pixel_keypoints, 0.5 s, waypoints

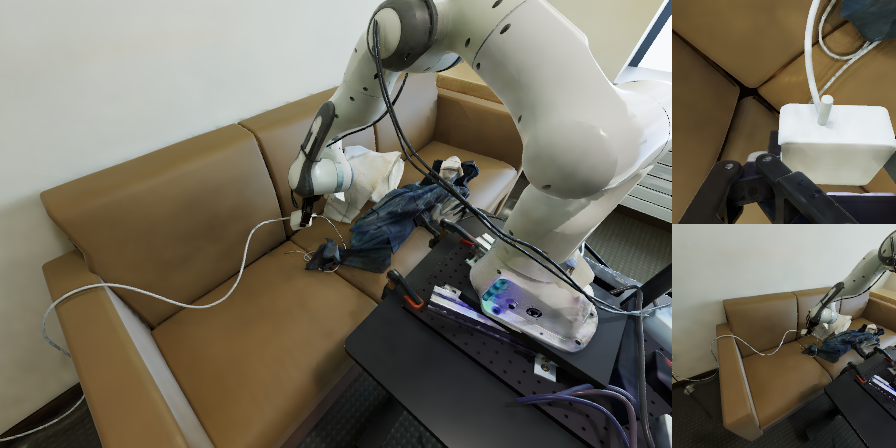R -119 -22 1057, -28 67 68, 3 72 -69, 73. Camera 876, 0 -72 -69

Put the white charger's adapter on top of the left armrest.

R472378262463423273462439291
